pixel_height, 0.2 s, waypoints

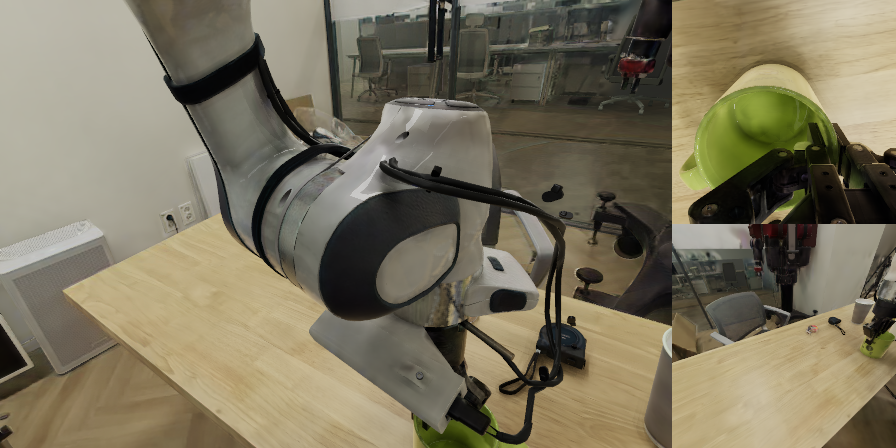R 67 398 280, 0 100 0, -70 0 72, 7. Camera 469, -4 46 89, 100 9 0

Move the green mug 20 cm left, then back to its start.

R425400094500500500493
